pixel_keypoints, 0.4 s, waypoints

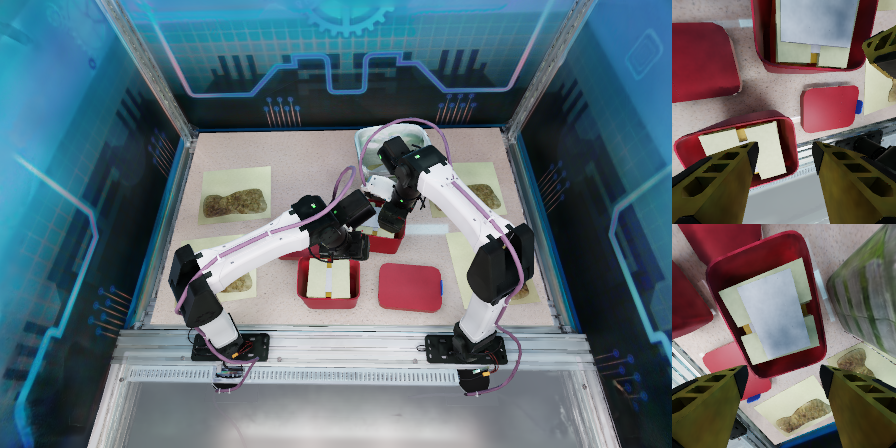R 154 -29 924, -6 37 93, 46 -82 35, 73. L 32 68 866, 27 32 91, 96 2 -29, 56. Camera 975, -4 -48 -88

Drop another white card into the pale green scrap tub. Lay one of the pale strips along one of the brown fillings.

R556447529547506518551458528 L498548508518573514490575496
